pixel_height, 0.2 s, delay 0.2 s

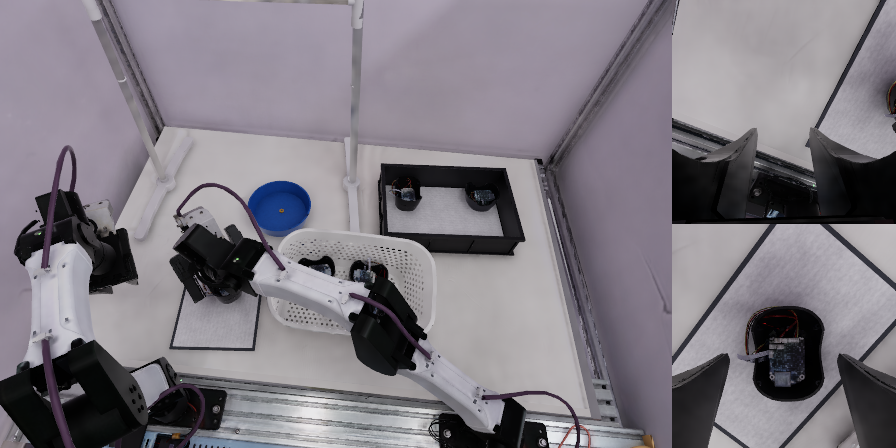R -230 790 408, -43 73 53, 78 1 62, 84. L -399 734 358, -14 92 37, 94 0 34, 42. Camera 874, 2 83 56, 100 -3 0

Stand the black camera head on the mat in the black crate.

R221275070499498498501 L121281140500500500499
